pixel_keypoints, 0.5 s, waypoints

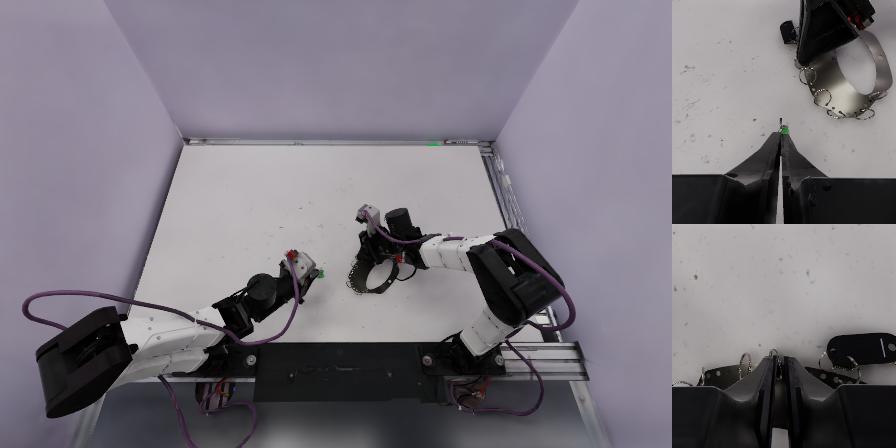R 73 88 916, -69 4 72, 60 -52 60, 5. L -53 124 802, 69 -45 56, 70 62 -36, 4. Camera 854, 0 -52 -86

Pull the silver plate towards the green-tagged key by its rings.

R557547501522546503525541497 L443612500482575501478569498
